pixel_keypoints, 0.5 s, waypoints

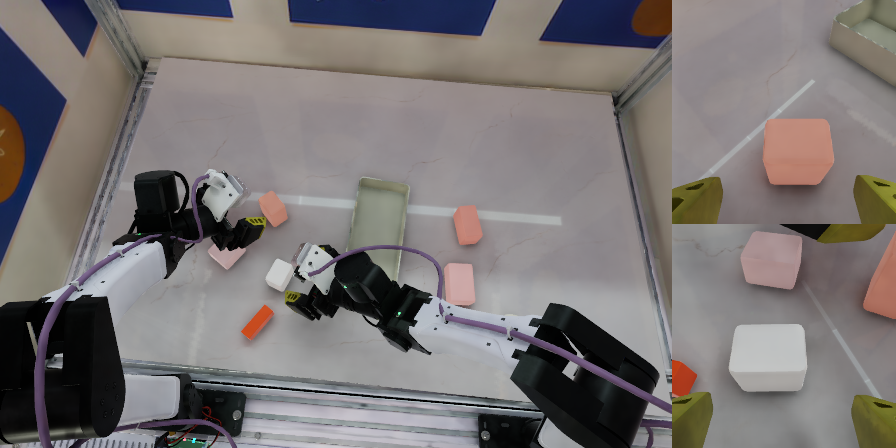R -65 97 767, -76 -15 63, 46 -81 36, 69. L -163 -32 790, 66 -28 70, 62 72 -30, 68. Camera 802, 1 -39 -92

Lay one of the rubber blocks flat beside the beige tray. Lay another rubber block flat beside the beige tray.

R511600494448606490470547487 L358497499427494496404447494
